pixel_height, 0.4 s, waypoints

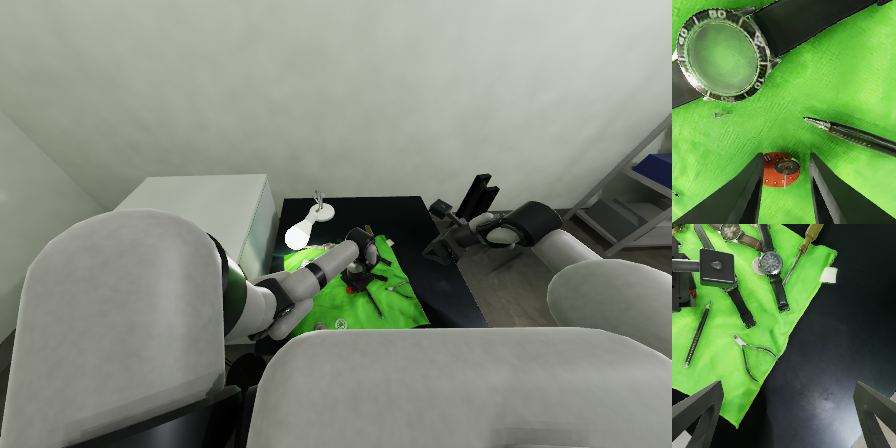R 282 477 384, -34 86 38, 74 -1 68, 89. L 61 673 359, 0 100 0, 72 0 -69, 31. Base. Camera 687, 0 71 70, 100 0 0

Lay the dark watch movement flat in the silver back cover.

R435246210500500500500 L354287014500499500486 B500500500
